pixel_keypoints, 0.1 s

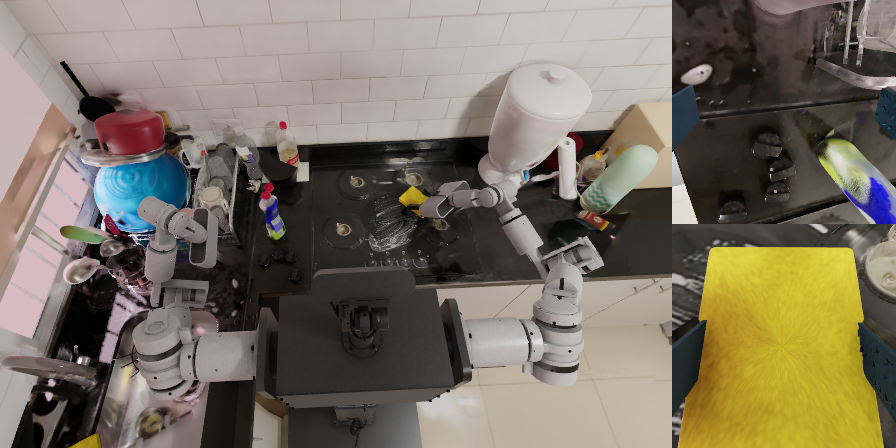R 300 -86 1369, -46 -3 89, 71 -61 35, 69. L -377 76 1210, 2 25 97, -2 -97 25, 94. Camera 1221, -2 -52 -86

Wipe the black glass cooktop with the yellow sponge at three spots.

R620477486588493481597469483 L372525501
